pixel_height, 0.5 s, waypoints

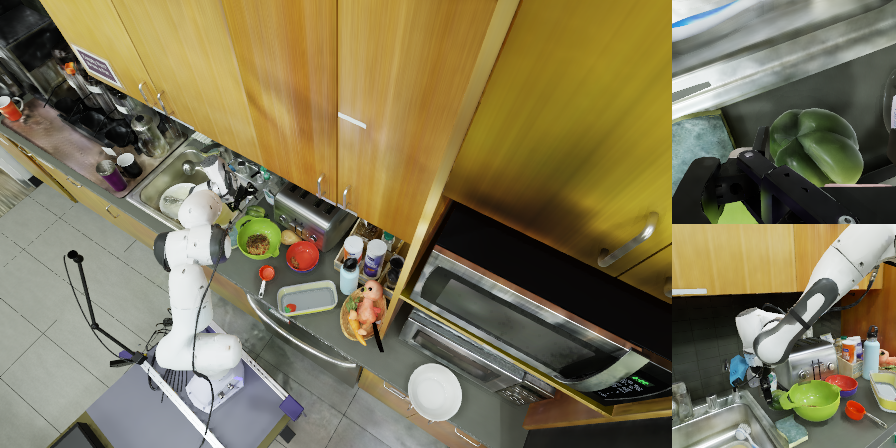R -392 1487 952, 25 97 4, 74 -21 63, 84. Camera 1566, 0 87 50, 100 0 0

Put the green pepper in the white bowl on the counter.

R249207078496500493493
